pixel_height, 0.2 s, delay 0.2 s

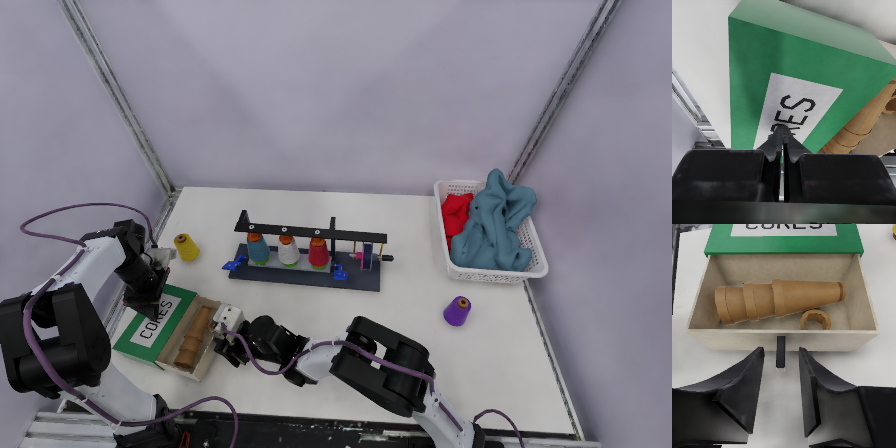R -271 802 289, -93 26 27, 28 1 96, 37. L -440 773 349, 0 100 0, 100 0 -2, 0. Camera 849, 0 77 63, 100 0 0

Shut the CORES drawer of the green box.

R222342048500500501463 L157316070498500499500
